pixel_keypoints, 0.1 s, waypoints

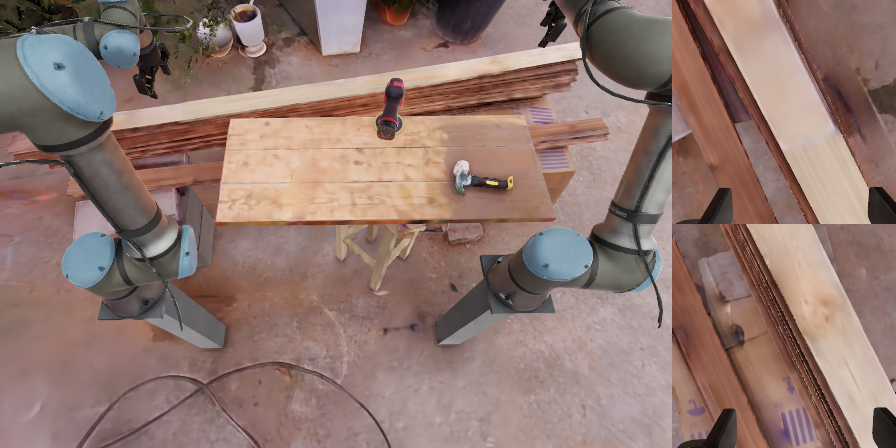R 647 -590 1184, -10 34 93, 26 -90 36, 87. L -520 -411 1120, -10 34 94, 26 -90 35, 88. Camera 1667, 0 -45 -89

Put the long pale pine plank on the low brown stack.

R719178567700245558695211560 L322260555341285549333325547
